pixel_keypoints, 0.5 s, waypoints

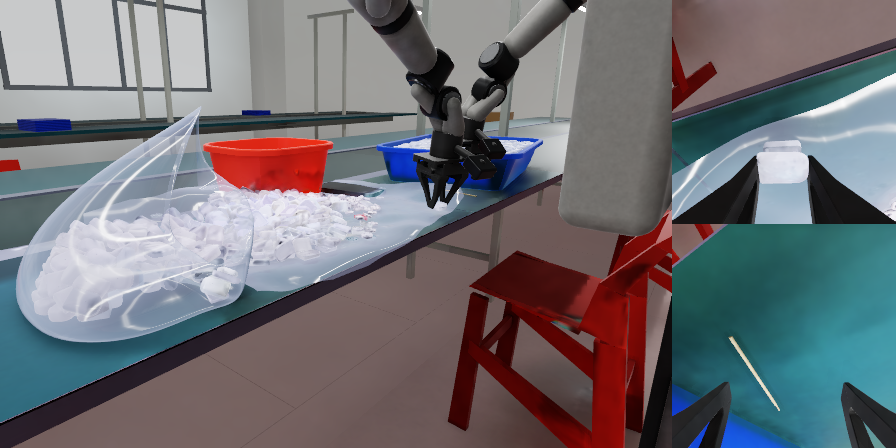R 285 -112 1037, -7 89 44, -95 8 -31, 70. L 197 -44 877, -6 93 36, -86 13 -48, 30. Camera 213, 0 -96 -27

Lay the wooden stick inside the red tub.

R634350501641426503605429501 L613350488595446491612443487
